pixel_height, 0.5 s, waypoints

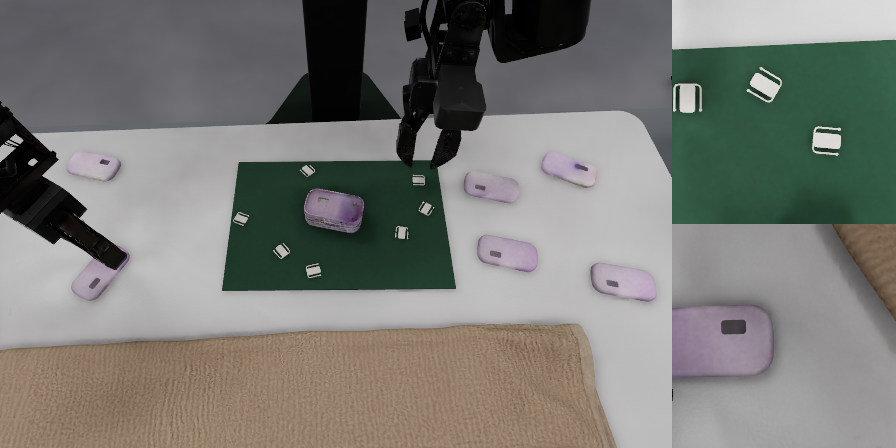R -342 530 234, 1 100 0, -87 1 49, 59. L 135 519 387, -1 99 -14, -100 0 7, 29. Camera 559, 0 88 47, 100 1 0

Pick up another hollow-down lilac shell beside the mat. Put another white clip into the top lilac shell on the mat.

R106257015500499501501 L420174025501499501499
